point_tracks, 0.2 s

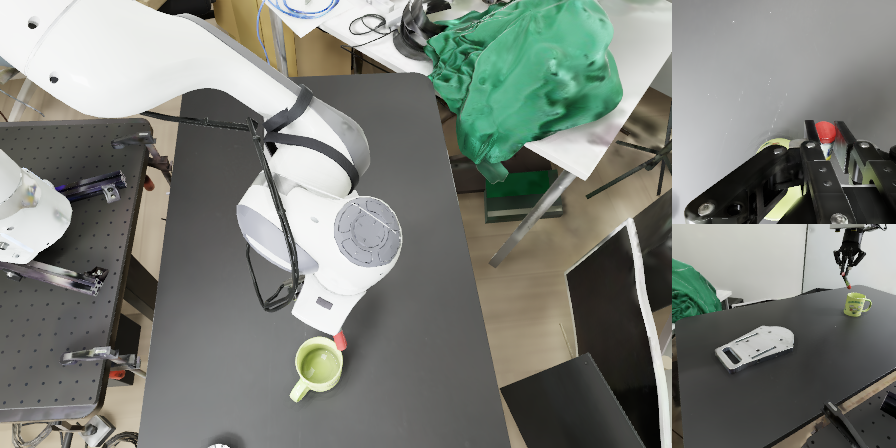R -18 105 755, -15 27 95, 93 -28 22, 17. Camera 927, 0 -46 -89
0: (335.9, 273.9, 0.641)
1: (315.3, 289.2, 0.751)
2: (335.9, 282.4, 0.759)

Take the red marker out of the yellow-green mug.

0: (345.9, 257.1, 0.672)
1: (331.7, 279.9, 0.780)
2: (342.6, 277.2, 0.784)
